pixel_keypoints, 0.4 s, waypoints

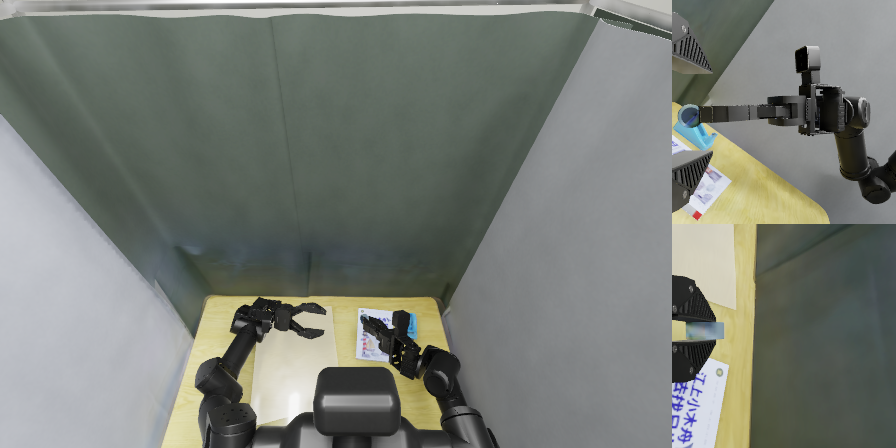R 120 364 1097, -44 -15 89, 90 0 44, 17. L -43 351 1046, 99 12 -5, -11 98 16, 70. Camera 1174, -1 -69 -72

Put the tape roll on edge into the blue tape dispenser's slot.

R584660533574641550579642534 L455640499487666500489627499
